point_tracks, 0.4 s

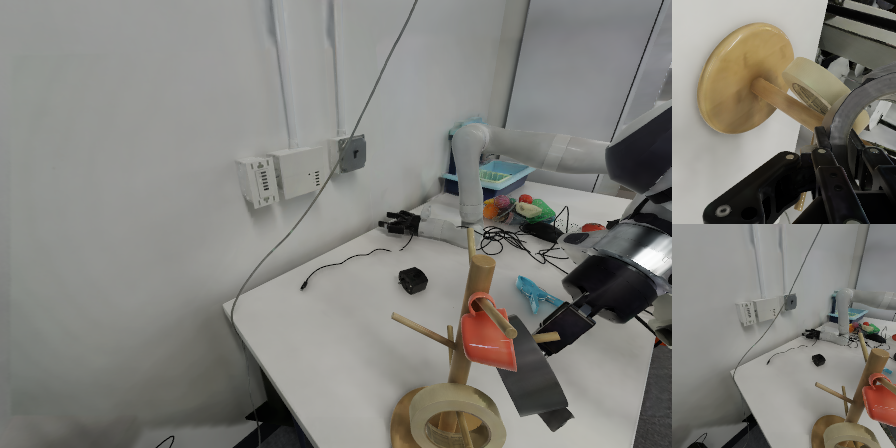R 249 182 363, -71 70 8, -46 -38 -80, 16. Camera 517, -6 -89 -45
0: (593.5, 299.9, 0.354)
1: (521.7, 360.8, 0.378)
2: (524.1, 361.4, 0.349)

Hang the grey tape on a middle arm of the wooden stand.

0: (595.1, 300.5, 0.352)
1: (522.3, 361.5, 0.384)
2: (526.2, 362.6, 0.339)
